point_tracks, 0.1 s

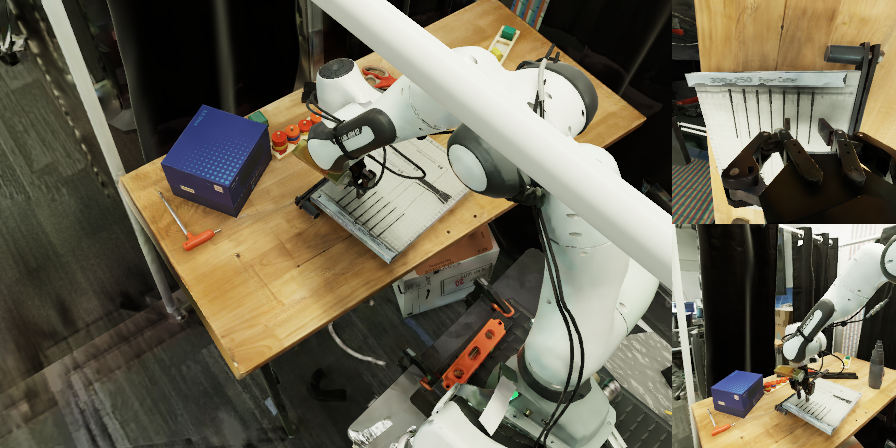R 39 -79 1433, 10 62 78, -69 -52 50, 40. Camera 1234, -1 -54 -84
0: (348.6, 151.3, 1.339)
1: (362.7, 195.6, 1.418)
2: (343.9, 182.5, 1.447)

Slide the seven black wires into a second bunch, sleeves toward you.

0: (348.4, 153.3, 1.346)
1: (362.2, 197.0, 1.426)
2: (343.4, 183.8, 1.455)
